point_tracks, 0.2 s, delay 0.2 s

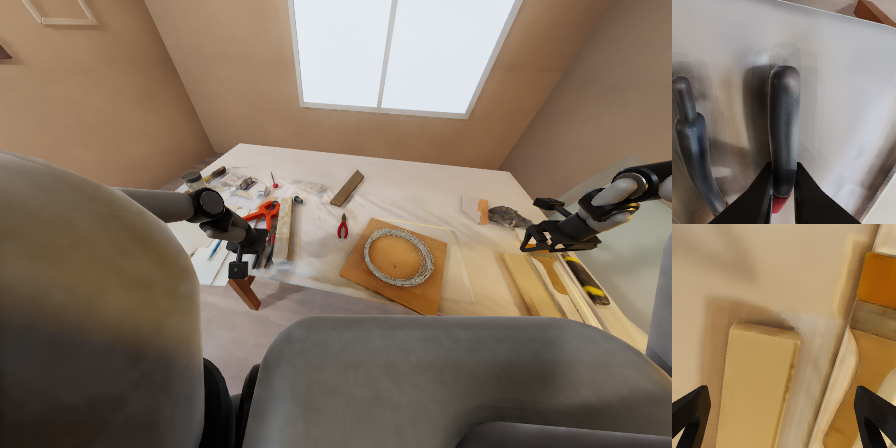R 571 69 530, 0 58 82, 100 1 0, 77. L -246 84 598, 0 49 87, -100 -2 0, 11. Base. Camera 502, 1 -70 -72
0: (584.7, 224.0, 0.432)
1: (521.3, 248.4, 0.530)
2: (555.8, 248.7, 0.530)
10: (242.3, 233.8, 0.493)
11: (253.7, 250.5, 0.598)
12: (263.5, 250.6, 0.597)
base: (0.000, 0.000, 0.000)

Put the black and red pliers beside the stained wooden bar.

0: (584.6, 224.0, 0.432)
1: (521.3, 248.3, 0.530)
2: (555.8, 248.7, 0.530)
10: (241.2, 229.5, 0.478)
11: (255.5, 247.7, 0.582)
12: (261.9, 247.8, 0.582)
